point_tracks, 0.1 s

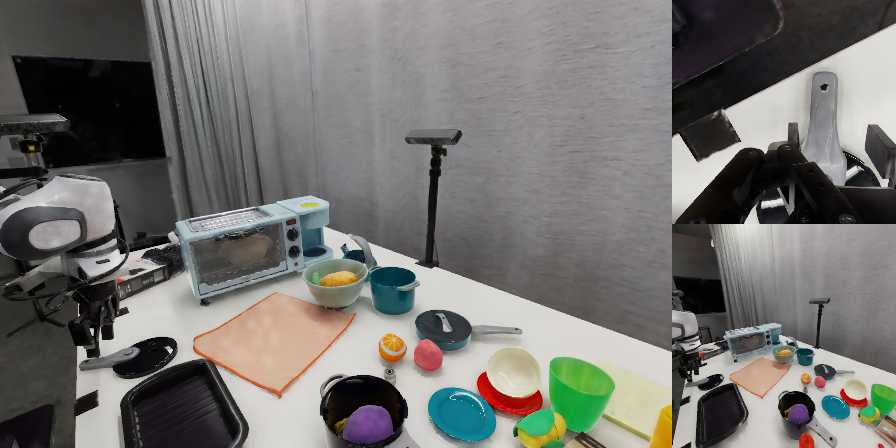R -486 247 679, -10 96 27, -15 -28 95, 54. Camera 452, -7 -95 -29
0: (94.7, 291.1, 0.647)
1: (90.2, 355.6, 0.644)
2: (109.0, 333.2, 0.713)

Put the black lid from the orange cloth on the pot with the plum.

0: (95.4, 298.4, 0.649)
1: (90.7, 362.8, 0.646)
2: (109.7, 339.4, 0.716)
